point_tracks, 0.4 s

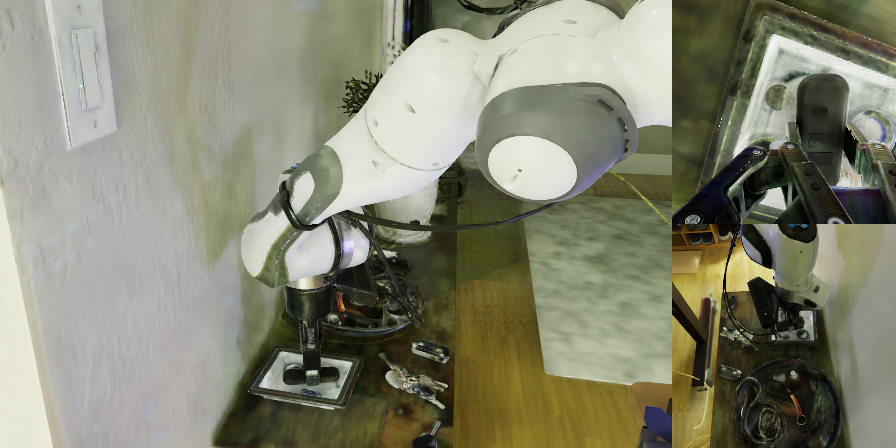R -39 242 1022, 2 94 34, 7 34 -94, 36. Camera 622, 0 -93 -36
0: (309.7, 306.1, 0.981)
1: (311.5, 362.3, 1.048)
2: (312.7, 381.5, 0.996)

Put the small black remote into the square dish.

0: (305.4, 312.3, 0.985)
1: (306.5, 373.4, 1.036)
2: (307.0, 380.5, 1.018)
